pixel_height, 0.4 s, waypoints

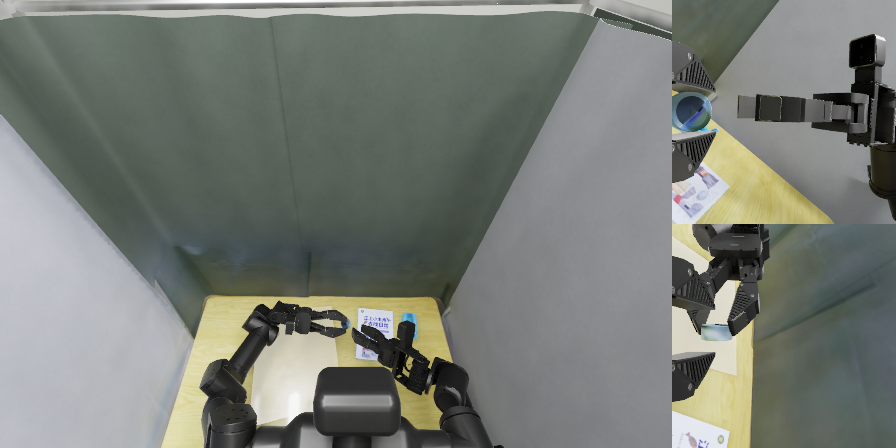R 67 991 437, -64 41 66, 76 46 45, 40. L 14 1018 470, 99 10 -8, -13 75 -65, 36. Camera 1174, -1 72 69, 100 1 0

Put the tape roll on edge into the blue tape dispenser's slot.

R357329180501498502499 L342323165506505496488
